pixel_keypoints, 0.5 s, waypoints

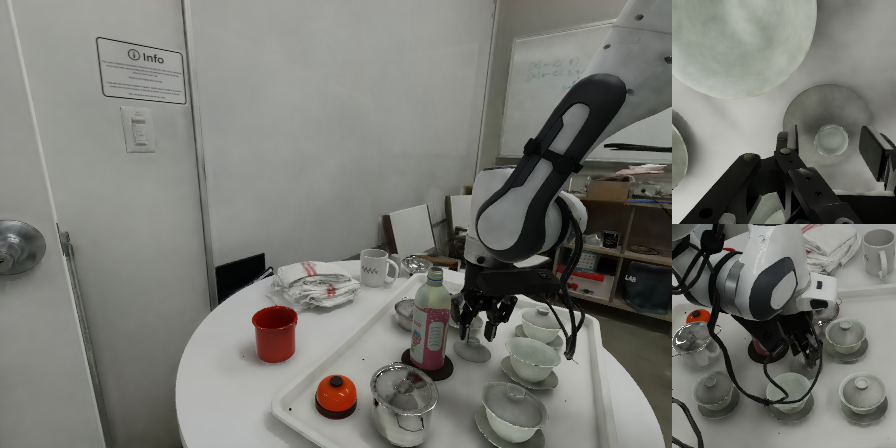R 288 229 668, -1 96 27, -99 2 -10, 45. Camera 435, 2 -97 -26

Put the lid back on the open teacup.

R644590508652667507620669507
